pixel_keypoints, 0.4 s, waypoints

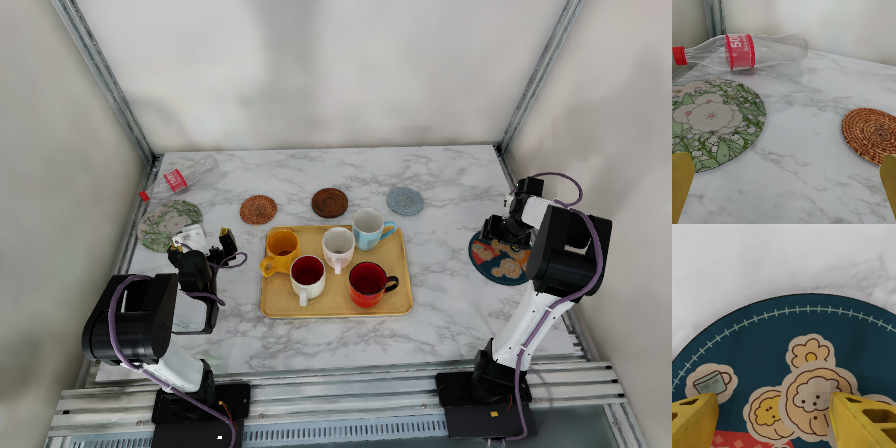R 452 44 1050, 9 31 95, 95 26 -17, 57. L -331 32 942, -25 -65 71, 96 -28 8, 93. Camera 897, 1 -57 -82

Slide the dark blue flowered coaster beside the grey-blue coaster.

R667500540638517534668527534 L368573500
